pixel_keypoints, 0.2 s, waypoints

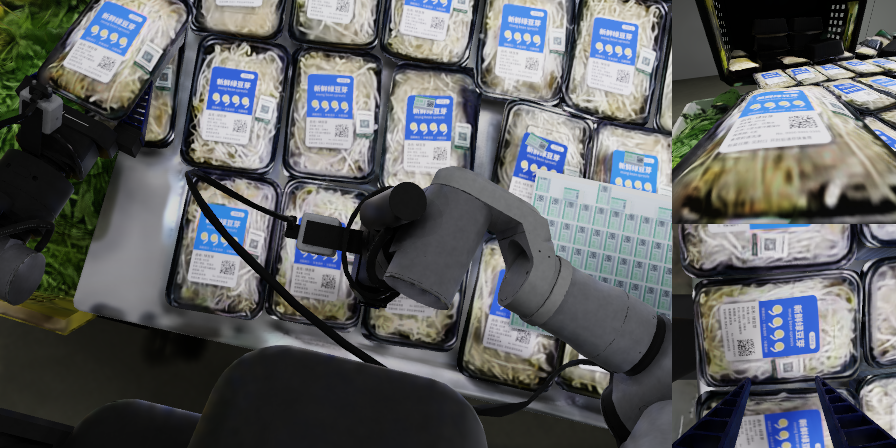R 31 39 1039, -31 10 95, 19 -97 17, 66. L -279 -193 1046, 45 -84 31, 89 44 -8, 98. Camera 1122, 0 -17 -98

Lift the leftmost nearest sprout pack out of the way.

R562537500518594500531500500 L227384504318300506243242506
